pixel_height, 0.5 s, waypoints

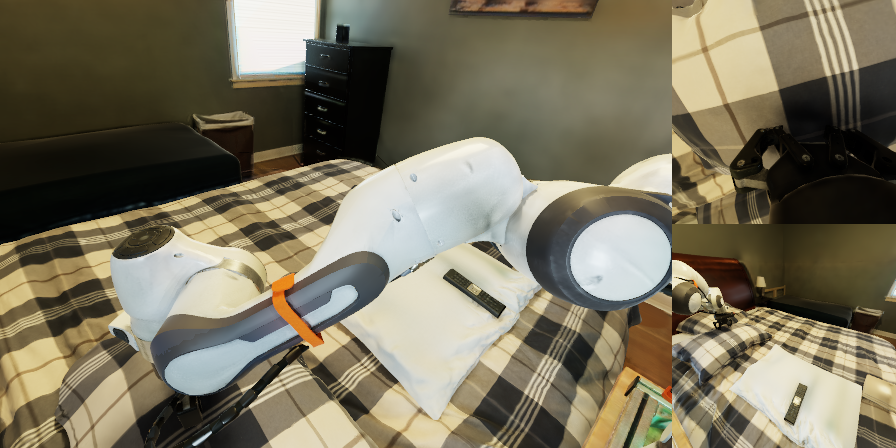R -203 577 318, 3 100 1, 41 -1 -91, 63. Camera 758, 4 53 85, 100 -7 0

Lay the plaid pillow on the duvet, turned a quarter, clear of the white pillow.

R188400178499499504461
